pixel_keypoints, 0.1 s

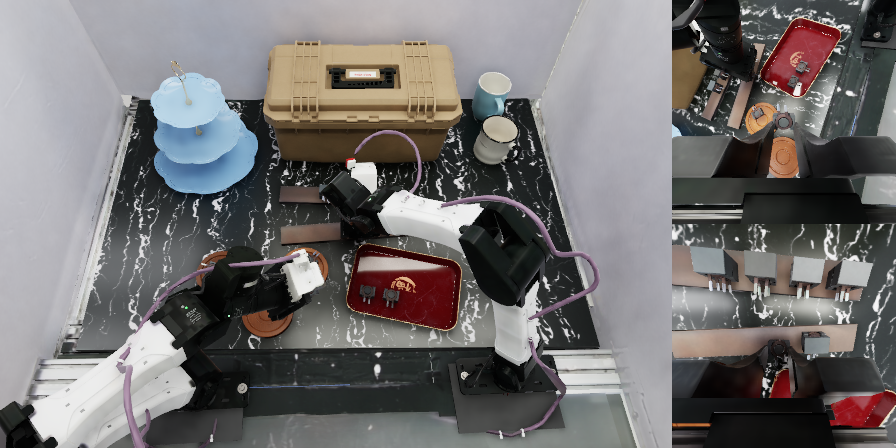R 51 7 1042, -2 -8 100, 100 -6 1, 31. L -58 120 846, 76 -9 64, 34 90 -28, 31. Camera 946, 0 -49 -87

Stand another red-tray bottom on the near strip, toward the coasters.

R526509503513501502530501502 L416618507477616503471586500
